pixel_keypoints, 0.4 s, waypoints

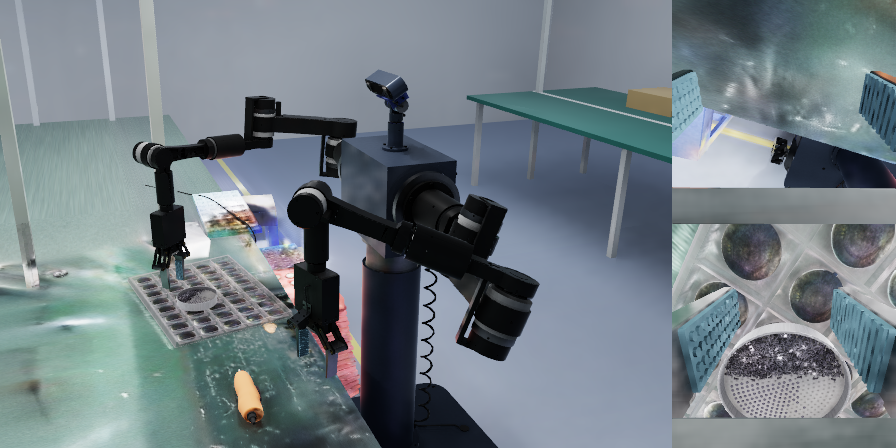R -449 155 1889, 0 94 34, 43 -31 85, 53. L -38 278 1338, -1 94 33, -60 -27 76, 84. Base. Camera 862, 0 -94 -34

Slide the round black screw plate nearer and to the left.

R339538503335604505349591502 L463633511444702504484726520 B500500500
